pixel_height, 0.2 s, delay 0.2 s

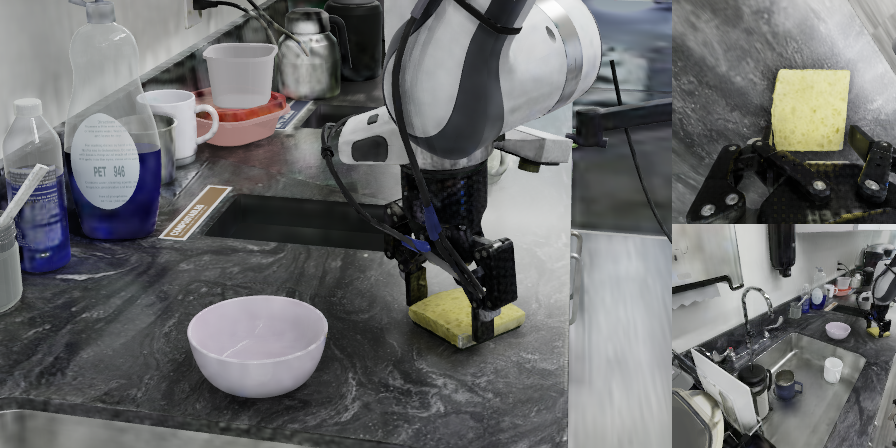R 106 435 828, 8 99 6, 60 0 -80, 86. Camera 448, 0 38 93, 100 0 0

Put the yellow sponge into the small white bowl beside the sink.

R447320014500500500454
